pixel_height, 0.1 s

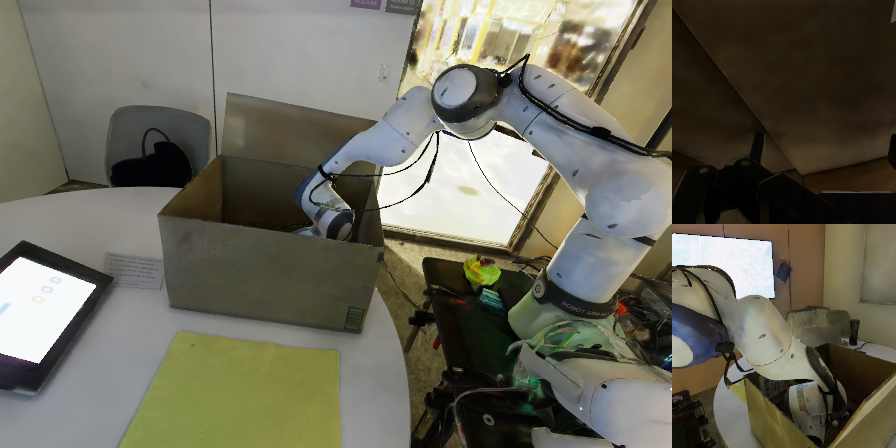R -160 510 570, -76 3 -65, -19 -97 16, 86. Camera 628, 8 52 85, 99 -15 0

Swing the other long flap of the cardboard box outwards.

R232272115502503501499
